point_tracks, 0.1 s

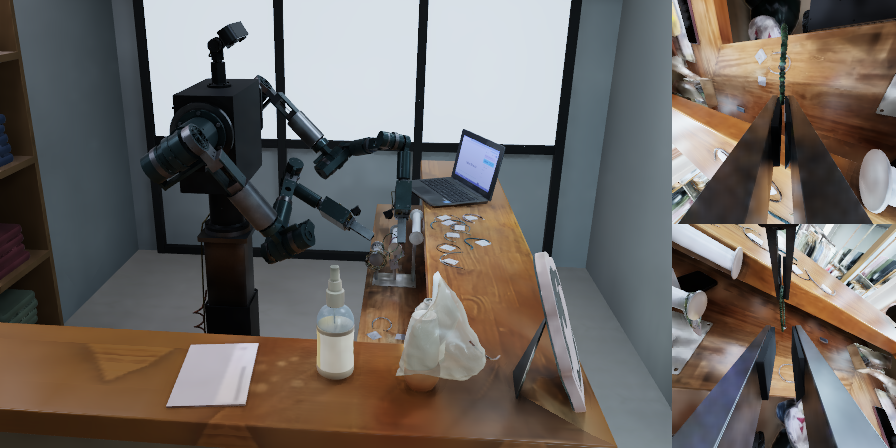R 94 31 1933, 84 53 -13, -6 -14 -99, 12. L 189 41 1927, -5 99 -14, 6 14 99, 2. Camera 712, 0 -94 -34
0: (333.9, 212.8, 1.948)
1: (368.6, 235.5, 1.949)
2: (368.4, 234.1, 1.917)
10: (402.7, 197.2, 1.944)
11: (401.2, 238.6, 1.938)
12: (401.5, 237.7, 1.917)

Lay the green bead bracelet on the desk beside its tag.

0: (335.8, 214.4, 1.952)
1: (370.5, 237.1, 1.949)
2: (370.3, 235.4, 1.918)
10: (402.7, 197.2, 1.944)
11: (401.2, 238.5, 1.937)
12: (401.4, 237.7, 1.918)
